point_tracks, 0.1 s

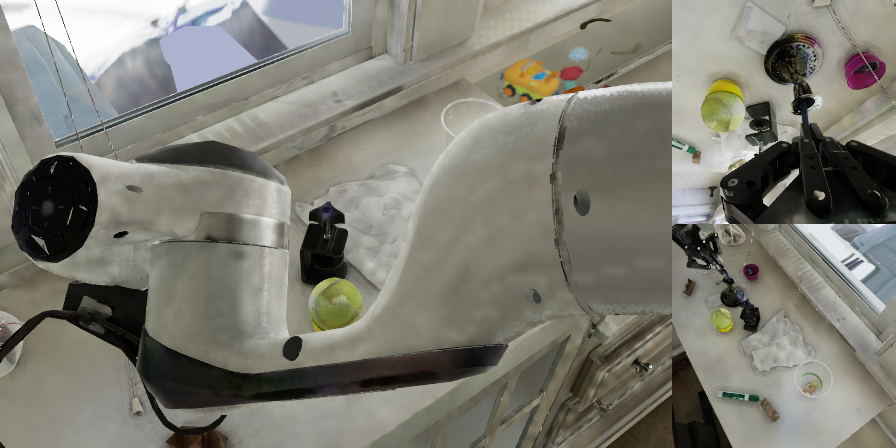R -121 38 785, 17 14 98, -89 -40 21, 6. Camera 744, 0 -67 -74
0: (184.6, 246.5, 0.668)
1: (235.9, 263.3, 0.782)
2: (215.7, 253.7, 0.788)

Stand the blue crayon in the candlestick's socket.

0: (181.9, 246.2, 0.667)
1: (231.6, 261.7, 0.782)
2: (215.8, 254.2, 0.786)
